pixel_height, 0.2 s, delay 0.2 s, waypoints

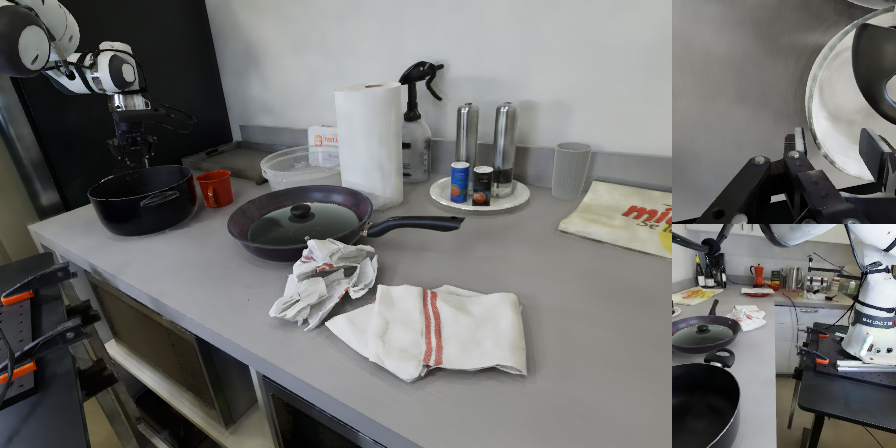R -628 315 1134, -7 99 -12, -70 -14 -70, 45. Camera 398, -4 44 90, 100 9 0

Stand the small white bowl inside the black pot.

R140173069501501499501
